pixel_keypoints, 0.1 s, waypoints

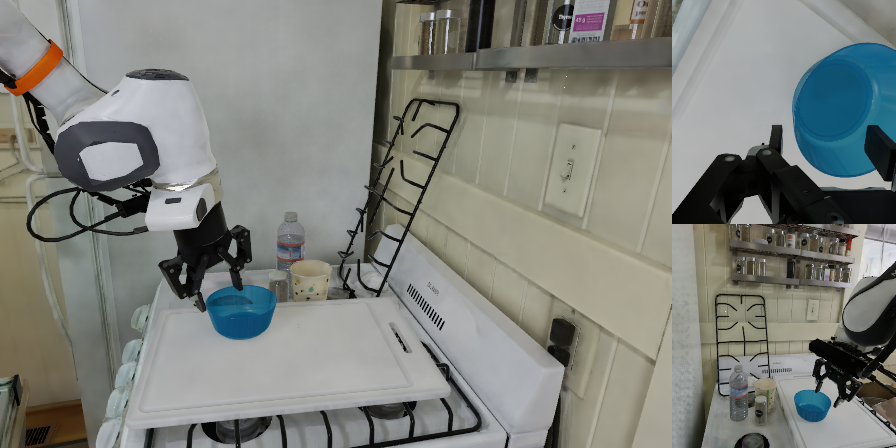R -185 114 722, 9 86 50, 72 -40 56, 62. Camera 490, 5 -95 -32

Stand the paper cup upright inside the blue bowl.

R419482522391588532446549547
